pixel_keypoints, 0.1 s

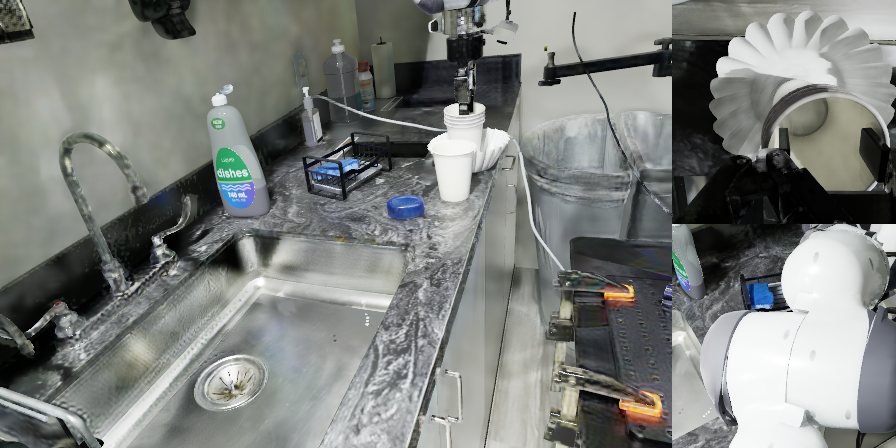R 291 -248 1015, 15 88 45, -37 47 -80, 55. Camera 428, -15 -87 -47

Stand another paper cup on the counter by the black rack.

R627263512630336515626352511
